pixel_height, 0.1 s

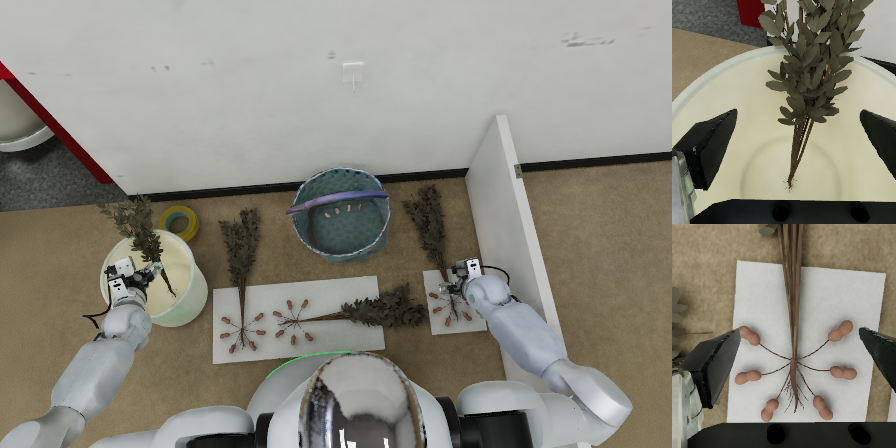R 339 1539 407, -6 94 34, 99 0 16, 83. L -569 1344 425, -26 64 72, 94 0 33, 88. Camera 1636, -2 93 37, 100 2 0

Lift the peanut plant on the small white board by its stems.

R455284097500500500501 L139261291500500500501
